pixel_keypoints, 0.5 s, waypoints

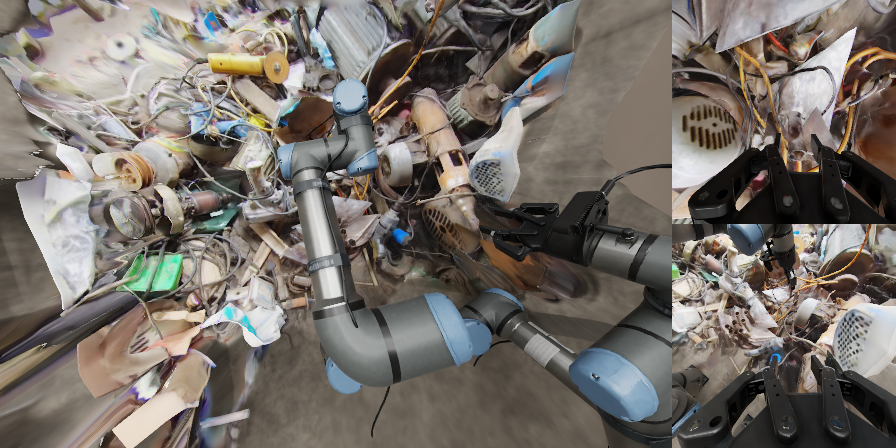R 358 -7 514, -45 -27 85, 68 -72 13, 50. L 55 -275 779, 8 -1 100, -90 -43 7, 45. Camera 923, 9 -9 -99

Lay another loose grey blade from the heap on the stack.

R721520498644513498664477500 L515364506513382503518386507
